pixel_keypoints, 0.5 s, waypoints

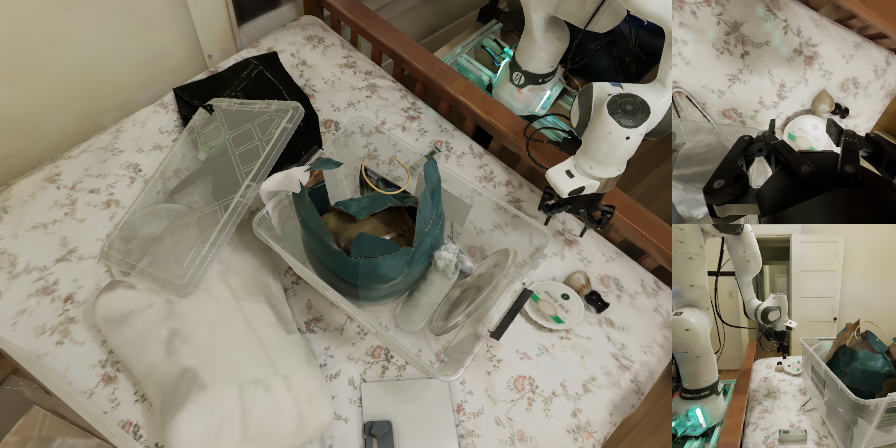R 517 7 1065, 7 59 80, 88 34 -33, 71. Camera 1123, 0 -45 -89

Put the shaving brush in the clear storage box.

R776520502735562494768551525
